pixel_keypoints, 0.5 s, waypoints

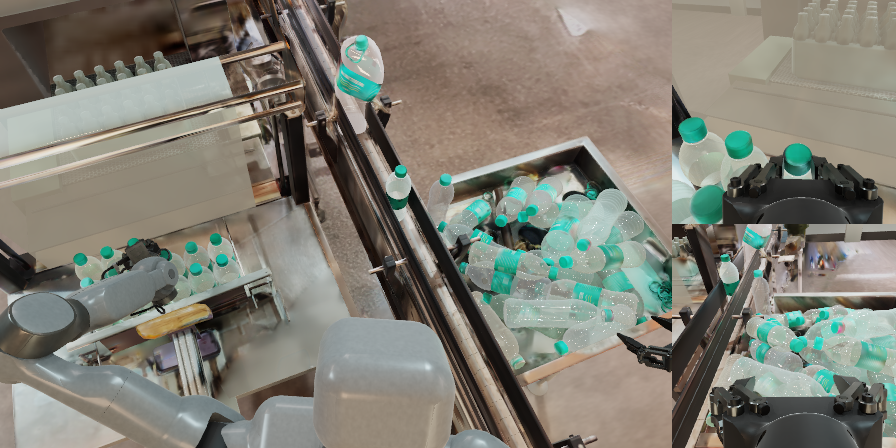R 603 206 1039, -35 -31 89, 91 -34 24, 89. L -533 55 1372, -50 -25 83, 79 -52 32, 30. Camera 1296, 0 -53 -85

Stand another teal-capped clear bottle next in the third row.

L309553502311523504288543500
